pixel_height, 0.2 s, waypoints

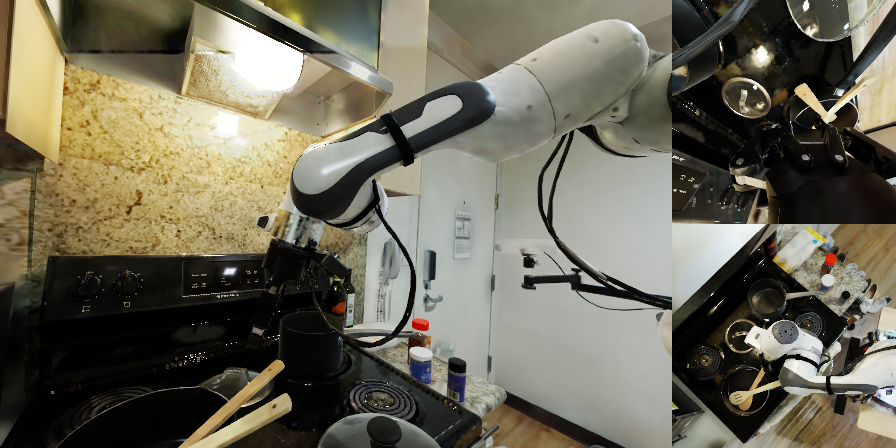R -126 192 463, -30 95 -4, 9 -1 -100, 55. Camera 373, 0 -1 100, 100 -5 0

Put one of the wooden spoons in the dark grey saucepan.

R266340188502501501499
